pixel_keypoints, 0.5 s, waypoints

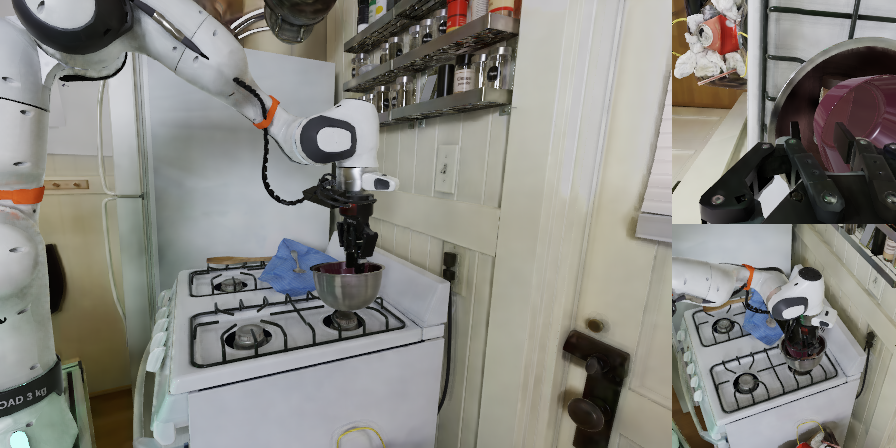R 42 93 754, -1 98 21, -45 -19 87, 36. Camera 358, 3 -98 -18

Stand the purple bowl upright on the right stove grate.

R522495509526578514515568505
